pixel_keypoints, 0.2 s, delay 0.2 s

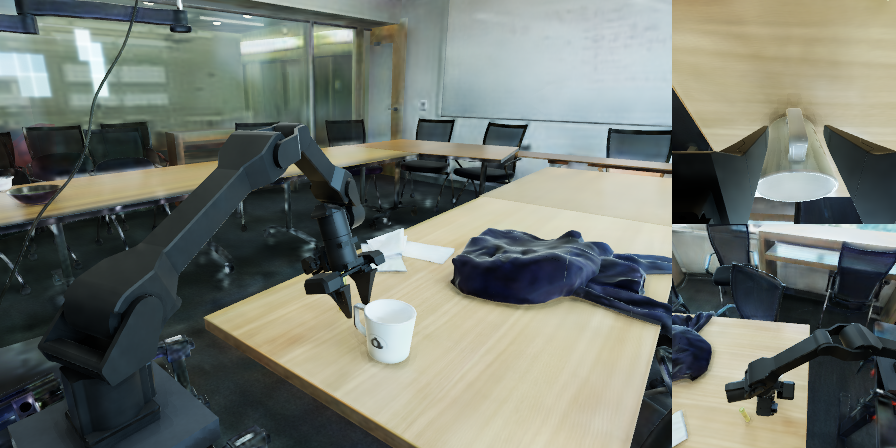R 41 162 819, 27 96 8, 63 -24 74, 51. Camera 472, 0 -95 -30

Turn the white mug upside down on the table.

R504536501518626524524620478
